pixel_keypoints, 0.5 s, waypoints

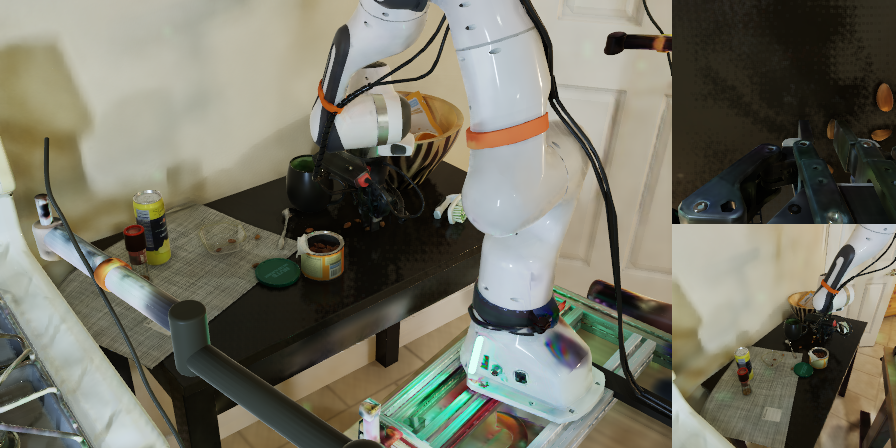R 72 -3 1589, 3 86 50, -59 -39 71, 23. Camera 845, 0 -86 -52

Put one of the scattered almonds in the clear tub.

R533428509539510509525496511
